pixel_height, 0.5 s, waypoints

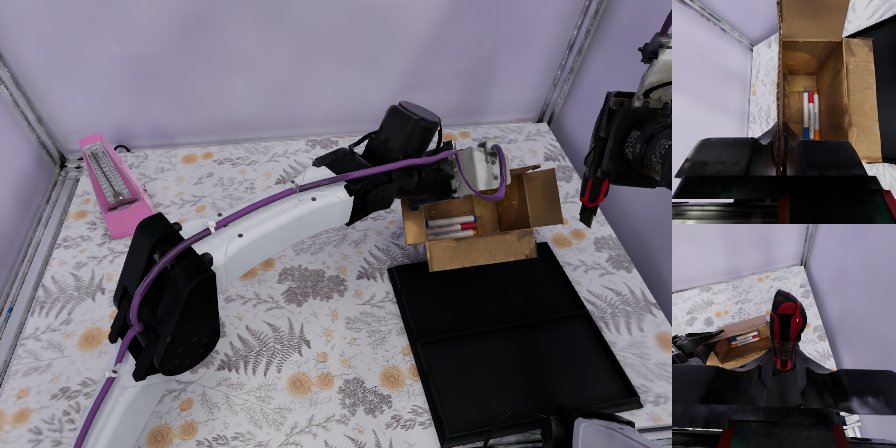R 344 406 441, 14 50 86, 99 -1 -15, 35. L 168 527 520, 75 48 46, 12 58 -81, 3. Camera 718, -1 77 64, 100 1 0

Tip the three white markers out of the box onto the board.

R606158313500500500465 L454193178540497504497
